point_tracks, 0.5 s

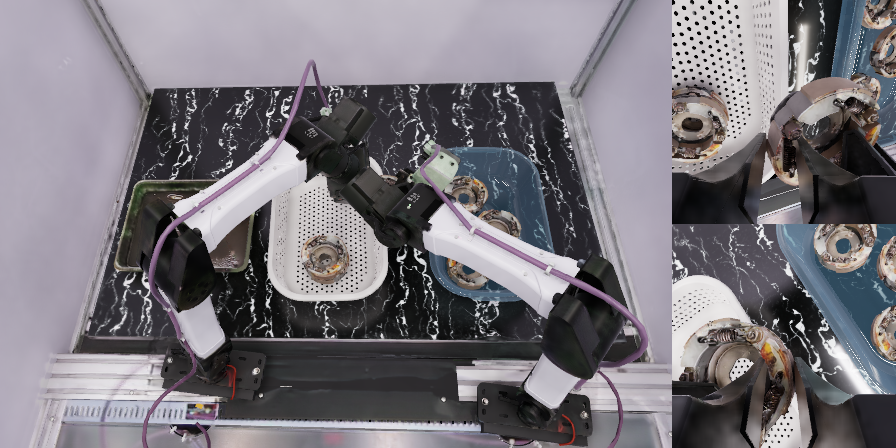R 133 -38 894, 34 -38 86, 83 55 -8, 24. L 53 -52 912, 37 12 92, 92 -18 -34, 26. Camera 973, -4 -48 -88
0: (391.5, 228.8, 0.791)
1: (396.9, 197.2, 0.896)
2: (416.7, 210.2, 0.892)
10: (341.2, 184.6, 0.801)
11: (374.9, 194.2, 0.904)
12: (352.4, 199.0, 0.919)

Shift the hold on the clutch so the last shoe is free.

0: (396.1, 235.1, 0.764)
1: (394.7, 201.9, 0.873)
2: (424.4, 218.3, 0.867)
10: (340.2, 181.2, 0.793)
11: (370.9, 191.9, 0.897)
12: (361.1, 193.8, 0.905)
